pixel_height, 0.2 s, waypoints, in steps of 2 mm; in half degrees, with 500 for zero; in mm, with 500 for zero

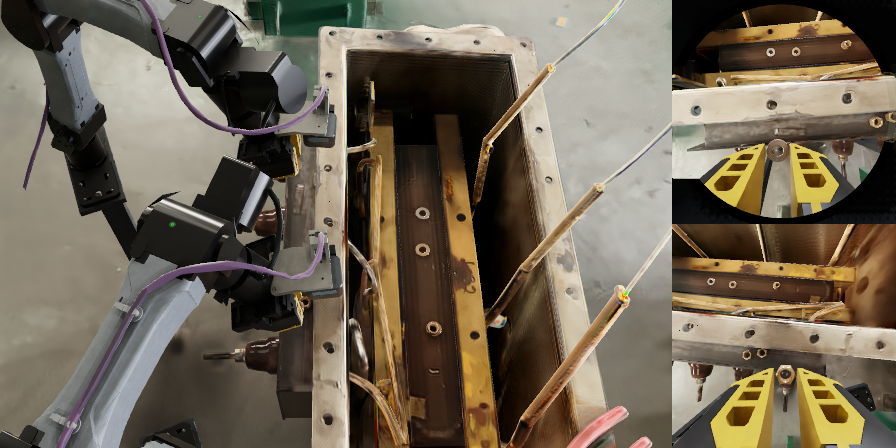R -51 788 355, 48 88 7, 9 3 -100, 18. L -62 813 590, 42 91 -2, -7 1 -100, 21. Camera 1702, 0 86 51, 100 0 0

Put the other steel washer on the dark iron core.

R316287461495489502482 L312141461499500495479
